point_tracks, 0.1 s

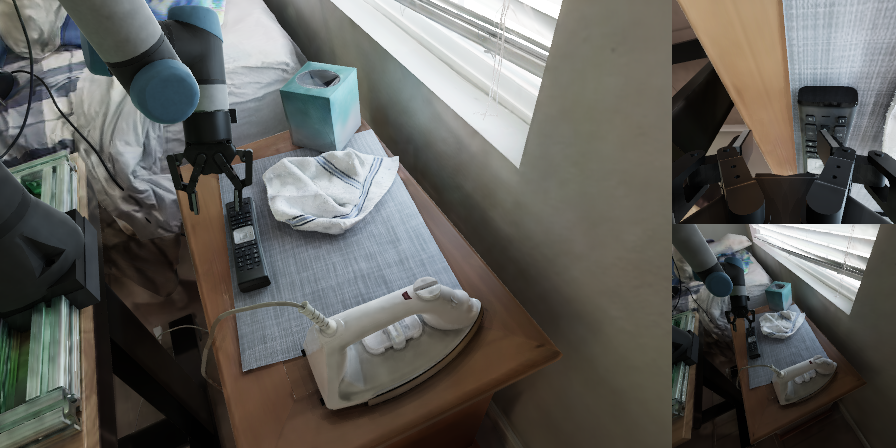R -204 -33 738, 3 96 29, 98 -8 16, 58. Camera 554, -12 -66 -74
0: (208.2, 133.0, 0.703)
1: (193.0, 206.1, 0.732)
2: (239.9, 202.7, 0.744)

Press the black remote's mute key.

0: (207.1, 129.5, 0.699)
1: (191.6, 203.1, 0.727)
2: (238.9, 199.8, 0.740)
